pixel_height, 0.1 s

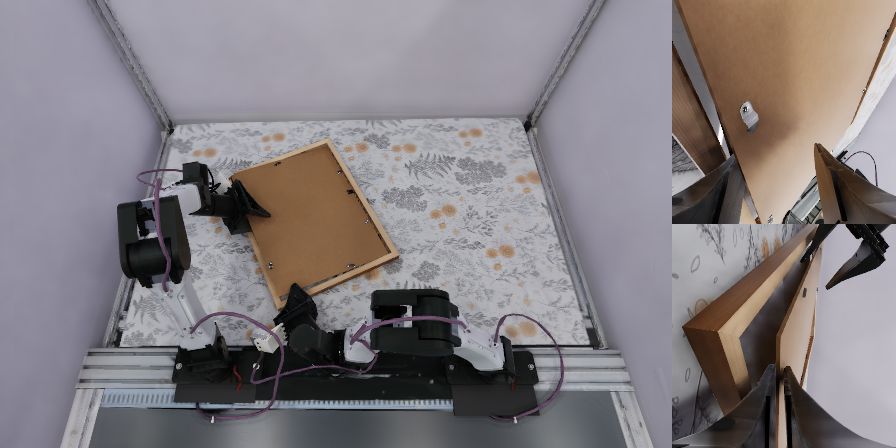R -122 919 331, -59 24 77, -6 -96 26, 7. L -220 916 529, 64 70 33, 63 -72 30, 51. Camera 959, -2 87 49, 100 2 0

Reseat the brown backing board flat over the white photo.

R293290041500500500496 L261222041496500499502
